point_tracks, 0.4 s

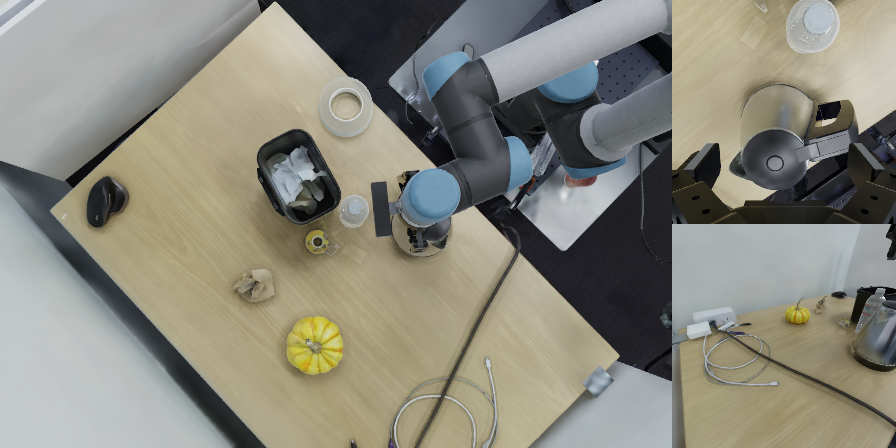R 141 -18 1189, 1 8 100, -10 -99 8, 85. Camera 1476, 0 -7 -100
0: (418.4, 207.5, 1.069)
1: (413.7, 242.0, 1.185)
2: (407.9, 186.9, 1.193)

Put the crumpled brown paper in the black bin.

0: (334.2, 245.8, 1.124)
1: (338.9, 274.9, 1.239)
2: (331.1, 222.4, 1.248)
